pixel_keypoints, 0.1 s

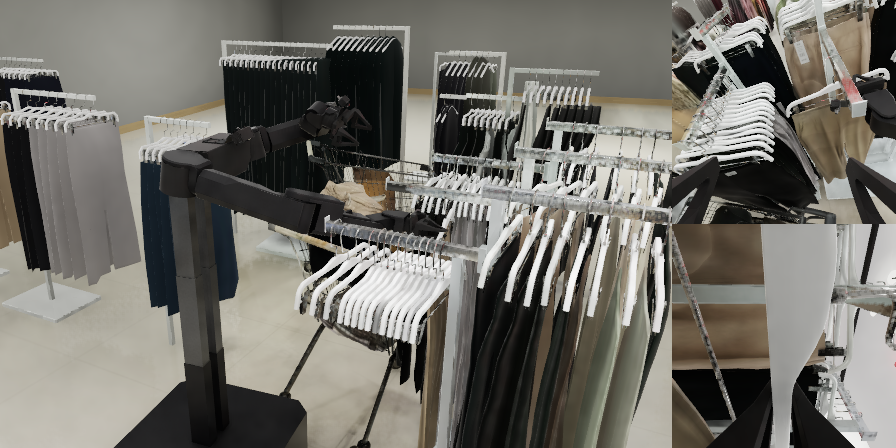R 308 25 1709, 90 15 -40, 0 -94 -34, 13. L 85 -289 1922, 87 46 -18, -45 60 -66, 99. Camera 1793, 0 -94 -34

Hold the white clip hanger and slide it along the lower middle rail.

R567504500605518499606508501
